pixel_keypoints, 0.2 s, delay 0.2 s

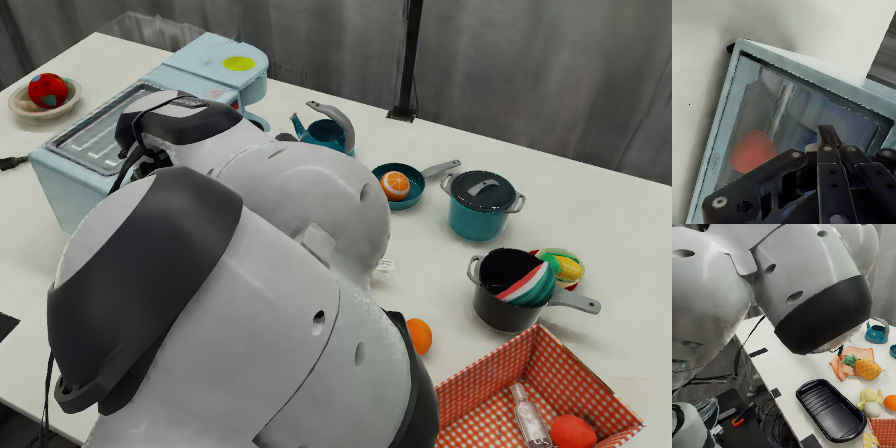R -296 -34 921, -71 11 69, -64 -52 -57, 0. Camera 790, 0 -70 -71

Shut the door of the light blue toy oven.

R372411416342453438306415407
